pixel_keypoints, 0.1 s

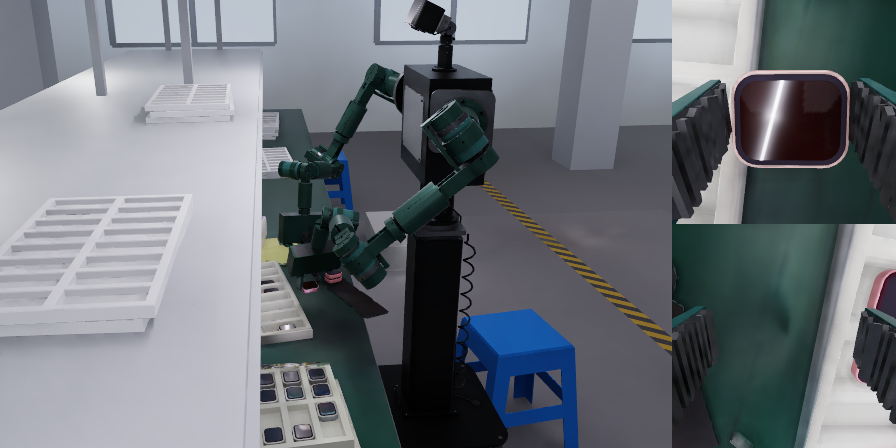R -108 127 2071, -5 97 22, -92 4 -40, 64. L -79 174 1932, -17 65 74, 93 -14 34, 50. Camera 920, 0 -94 -34

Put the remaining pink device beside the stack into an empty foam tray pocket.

R481499513491550513471556513 L463565471468595474448600478
